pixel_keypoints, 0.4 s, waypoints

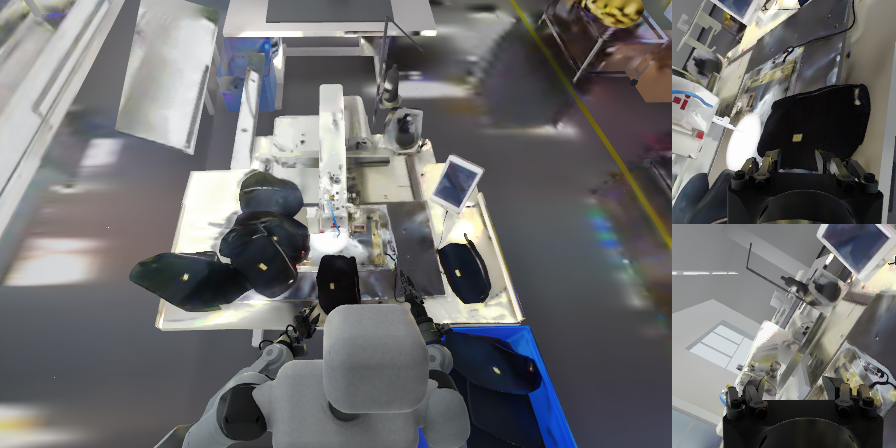R 244 183 1302, -21 -77 60, 50 44 74, 68. L -70 316 1346, 40 -35 85, 25 93 27, 42. Camera 1441, 1 -52 -86

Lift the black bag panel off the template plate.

R570620492560565492562580490 L476658519490643520491626523
